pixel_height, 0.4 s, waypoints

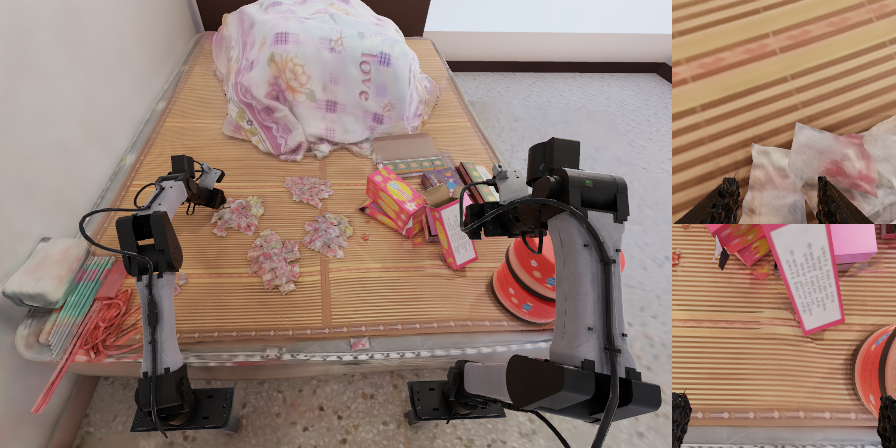R 332 491 387, 0 88 47, 100 -2 4, 94. L -392 778 717, 20 80 56, 94 0 -33, 39. Camera 801, 2 78 62, 100 -2 0

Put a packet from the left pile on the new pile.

R488227310 L218200019498496501499
